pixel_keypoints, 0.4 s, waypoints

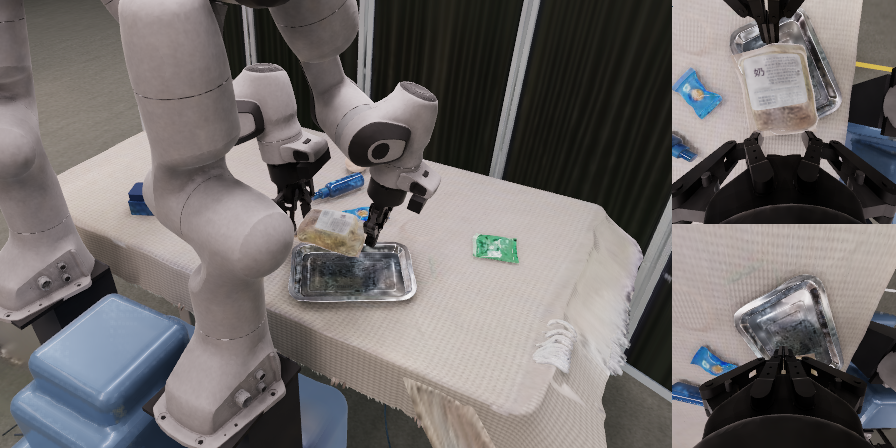R 74 28 1094, -19 76 62, -41 51 -75, 1. L -76 -4 1128, 16 84 51, -42 53 -74, 59. Camera 747, 0 -81 -58

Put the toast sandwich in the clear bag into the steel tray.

R561491483547554486544560490 L471461501474549502491521496
